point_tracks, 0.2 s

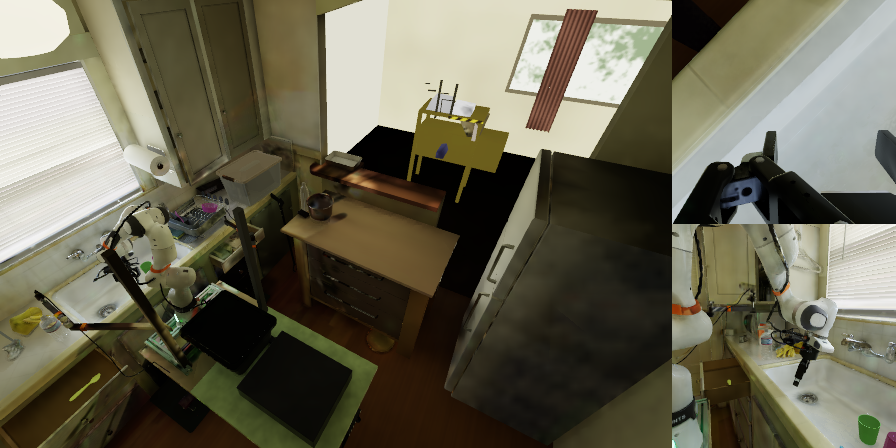R -1282 375 1960, 17 90 39, -95 26 -17, 75. Camera 1755, 0 -76 -64
0: (123.4, 267.6, 1.913)
1: (139.8, 281.6, 1.968)
2: (123.8, 286.0, 1.952)

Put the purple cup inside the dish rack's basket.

0: (126.6, 260.7, 1.974)
1: (143.0, 273.0, 2.047)
2: (128.3, 275.7, 2.040)
